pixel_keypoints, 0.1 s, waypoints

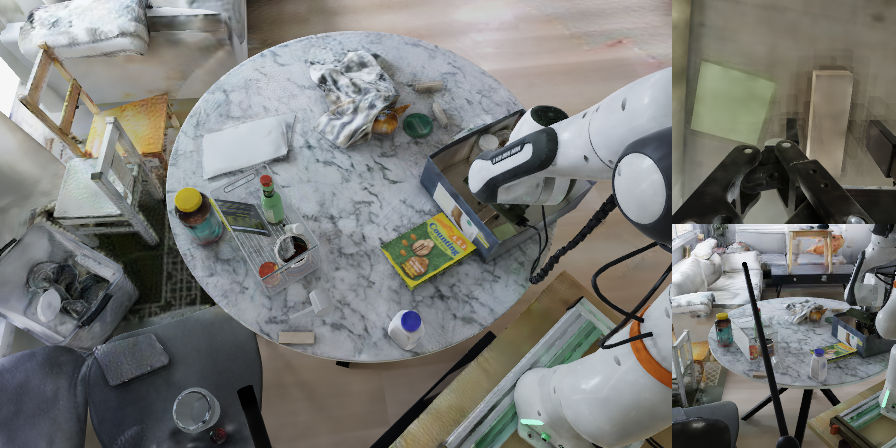R 388 -40 1080, 0 45 89, -64 -68 35, 52. Camera 971, 0 -45 -89

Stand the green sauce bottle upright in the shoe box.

R684408423677469429652435433
